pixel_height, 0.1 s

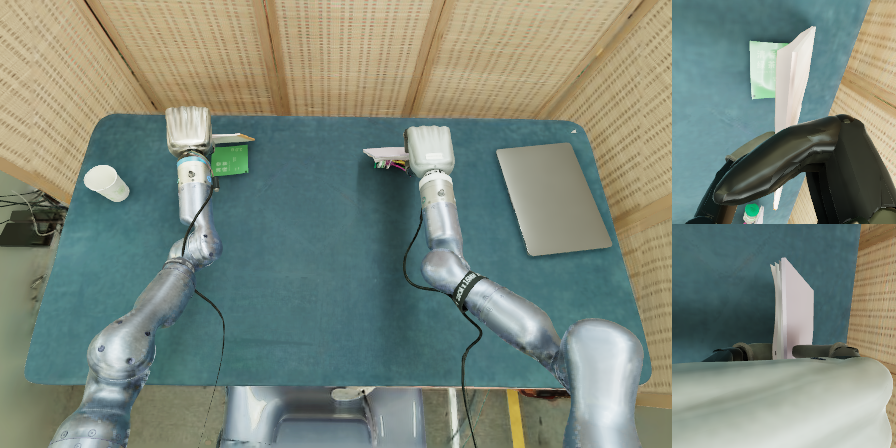R 162 668 417, -30 89 33, -7 -37 93, 14, tips -8 98 108, -29 116 142, -33 74 91, -46 79 77, -59 77 63. L -272 678 466, 18 91 37, -19 -34 92, 10, tips 3 109 97, 25 120 128, 34 86 85, 42 90 61, 55 91 48. Camera 854, 1 93 36, 100 -1 0

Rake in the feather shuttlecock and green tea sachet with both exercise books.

R409168171500501500486t500500500 L210142166500500501490t500500500i500500500
